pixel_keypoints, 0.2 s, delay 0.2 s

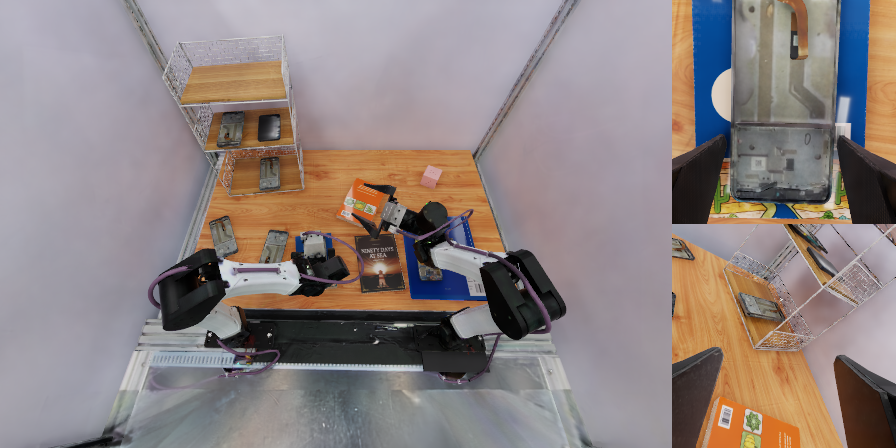R 73 -65 749, -93 -36 6, 34 -92 -20, 84. L -66 146 869, -7 -24 97, 99 -11 5, 79. Camera 864, -1 -51 -86

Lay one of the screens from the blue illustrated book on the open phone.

R567487498520500495529443504 L479591474492564478466567478
